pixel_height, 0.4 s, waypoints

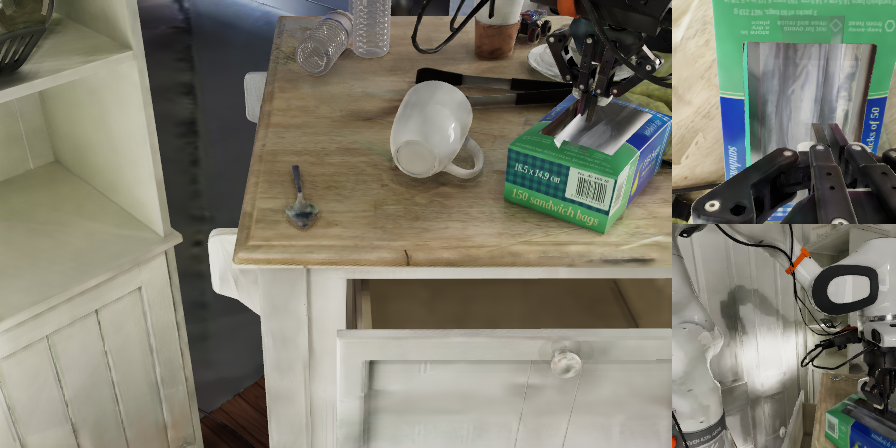R 300 388 833, -2 100 6, -80 -5 60, 8. Camera 485, 0 55 83, 100 0 0

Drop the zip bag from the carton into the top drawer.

R601072150500482501492
